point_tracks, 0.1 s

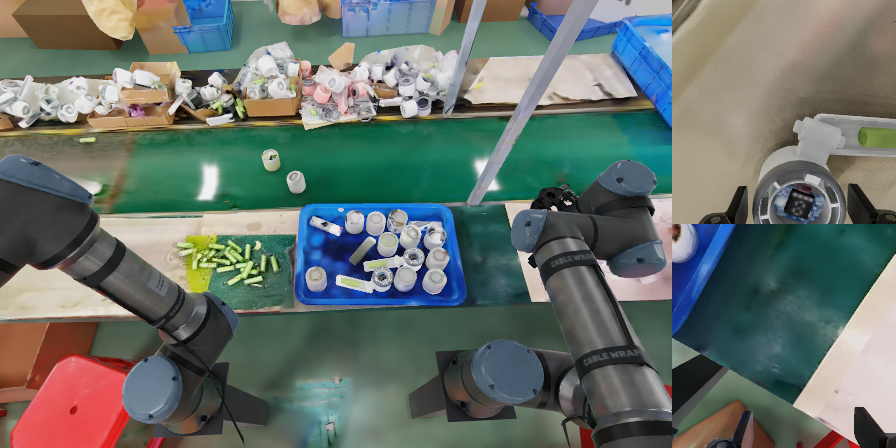R 509 80 875, 2 51 86, 84 -48 27, 71. L -792 87 1053, 2 51 86, 69 61 -39, 71. Camera 975, -2 -51 -86
0: (569.0, 232.6, 0.772)
1: (529.7, 265.9, 0.863)
2: (554.9, 247.5, 0.887)
10: (39.4, 233.6, 0.950)
11: (75.5, 263.5, 1.035)
12: (63.2, 243.7, 1.070)

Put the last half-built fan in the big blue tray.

0: (569.0, 232.6, 0.772)
1: (529.7, 265.9, 0.863)
2: (554.9, 247.4, 0.887)
10: (39.4, 233.4, 0.949)
11: (73.3, 259.8, 1.041)
12: (65.4, 247.0, 1.063)
